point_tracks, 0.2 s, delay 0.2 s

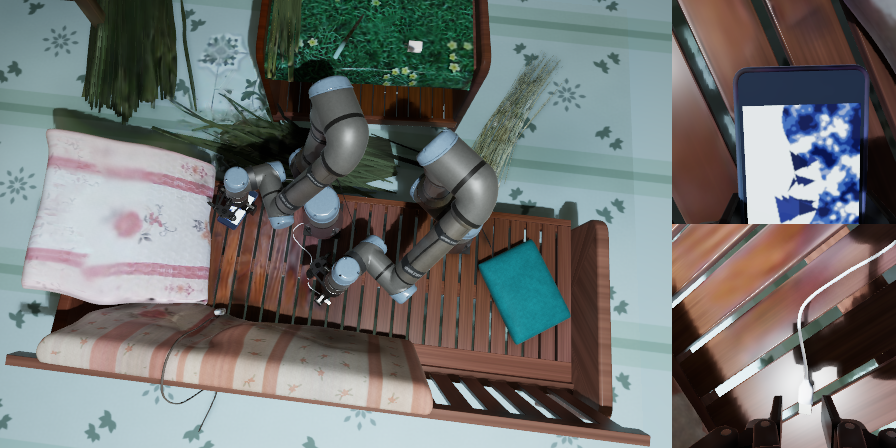R -36 243 1670, -22 36 91, 65 -64 41, 30. L -363 -65 1800, -17 25 95, -85 -52 -2, 79. Camera 1750, 0 -25 -97
0: (332.7, 286.0, 1.561)
1: (320.6, 299.6, 1.660)
2: (330.2, 289.3, 1.681)
10: (237.6, 196.8, 1.686)
11: (227.1, 199.5, 1.800)
12: (249.9, 213.4, 1.801)

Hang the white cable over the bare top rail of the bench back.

0: (332.8, 285.9, 1.561)
1: (320.6, 299.5, 1.660)
2: (330.2, 289.4, 1.681)
10: (236.5, 197.8, 1.658)
11: (230.5, 203.3, 1.772)
12: (244.3, 211.7, 1.774)
